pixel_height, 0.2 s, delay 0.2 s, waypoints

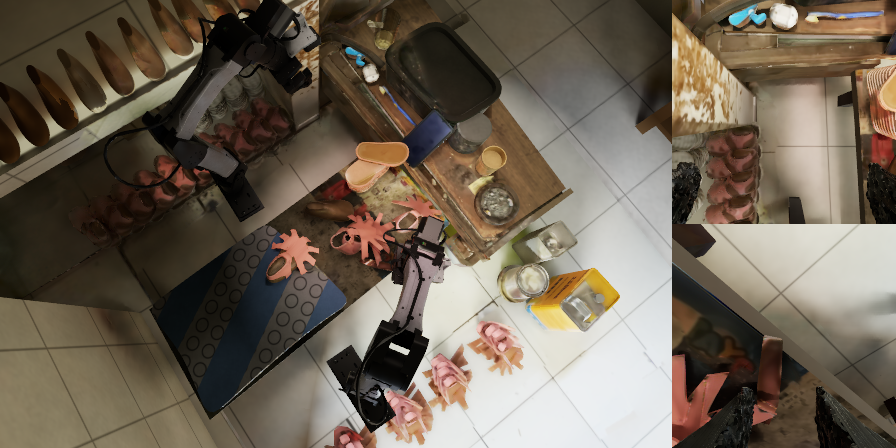R 172 1240 168, -11 99 1, -13 0 -99, 36. L -90 993 607, 39 88 26, 56 0 -83, 94. Camera 1311, 0 97 23, 100 0 0

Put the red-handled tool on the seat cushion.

R397268067500509505499
